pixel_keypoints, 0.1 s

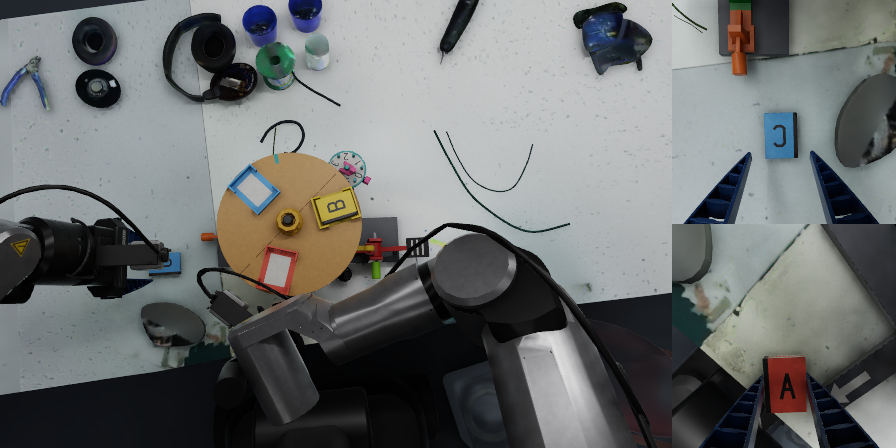R -107 186 826, -14 8 99, 56 -82 14, 39. L -329 67 807, 33 13 94, 6 99 -16, 57. Camera 859, 0 -17 -99

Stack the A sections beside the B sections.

R440676493432676495447642493 L254551500310589500311527499
